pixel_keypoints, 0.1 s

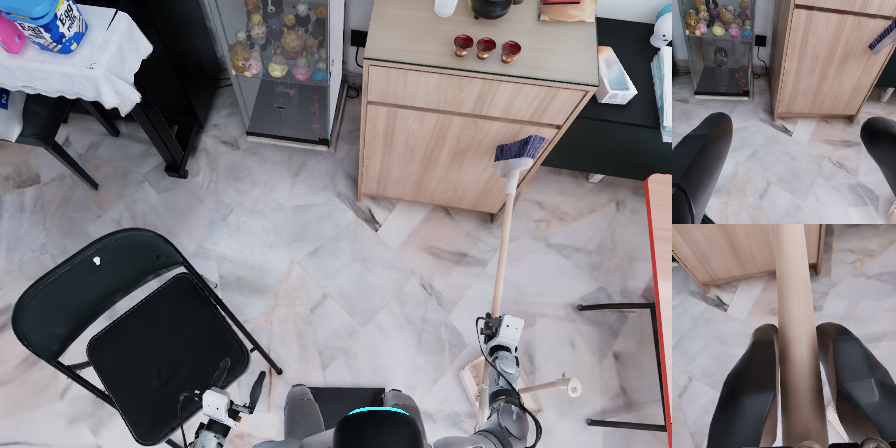R 391 239 1183, 17 -48 86, 97 25 -5, 18. L -197 311 1017, 33 -76 56, 94 20 -29, 69. Camera 1869, -1 -37 -93

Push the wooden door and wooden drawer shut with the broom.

R663690496654634493662637494 L386798499433726498394705501
